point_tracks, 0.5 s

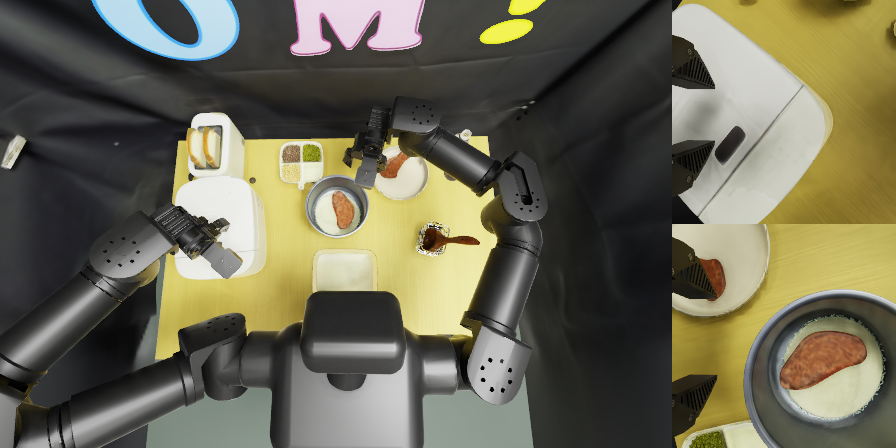R 87 -181 922, 1 14 99, -97 -23 4, 73. L -322 30 773, -16 0 99, -70 70 -11, 49. Camera 1029, -2 -19 -98
0: (367.1, 151.8, 0.803)
1: (377.8, 169.8, 0.920)
2: (349.1, 163.3, 0.924)
10: (201.0, 237.5, 0.655)
11: (204.7, 244.6, 0.769)
12: (224.3, 226.2, 0.777)

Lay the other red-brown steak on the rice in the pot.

0: (408.1, 131.5, 0.823)
1: (411.0, 159.2, 0.934)
2: (388.8, 141.1, 0.948)
10: (201.0, 237.6, 0.655)
11: (204.6, 244.8, 0.769)
12: (224.4, 226.2, 0.777)
